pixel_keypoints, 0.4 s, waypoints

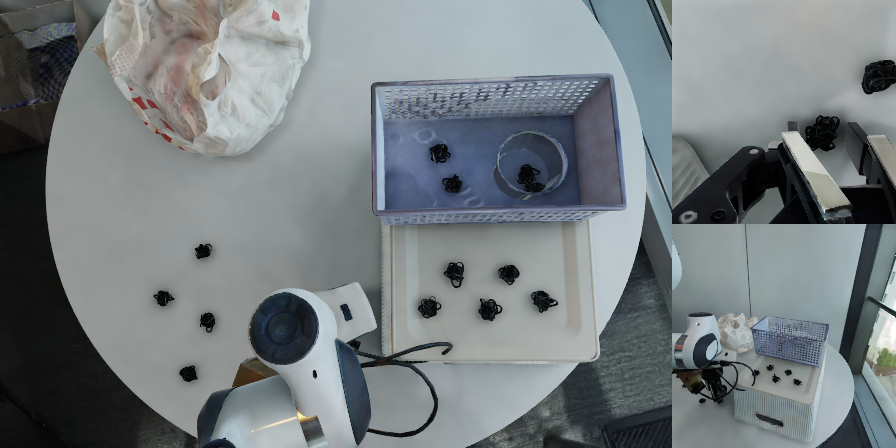R -27 168 904, 7 20 98, -91 -38 14, 40. Camera 933, -7 -19 -98

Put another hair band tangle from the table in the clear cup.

R474660500488665503477658497
